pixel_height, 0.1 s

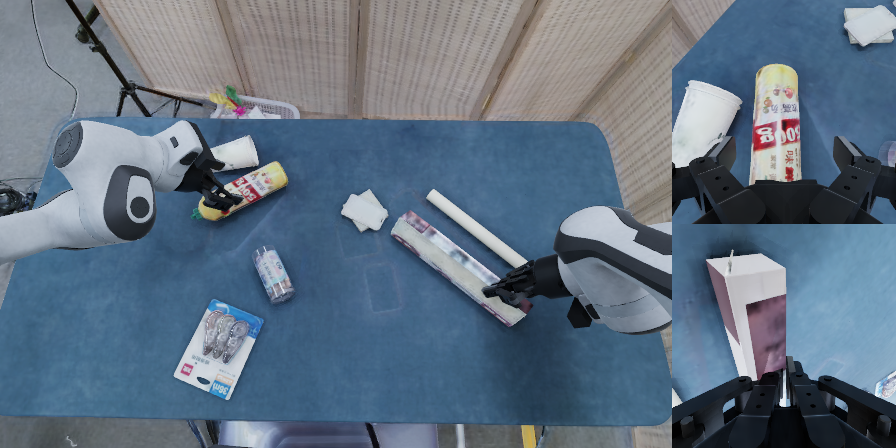R 308 799 181, -56 83 0, -61 -42 -67, 3. L -225 765 402, 46 85 26, 50 0 -86, 85. Camera 877, 0 93 37, 100 0 0

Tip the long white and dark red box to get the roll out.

R496292077499502499497 L229182113
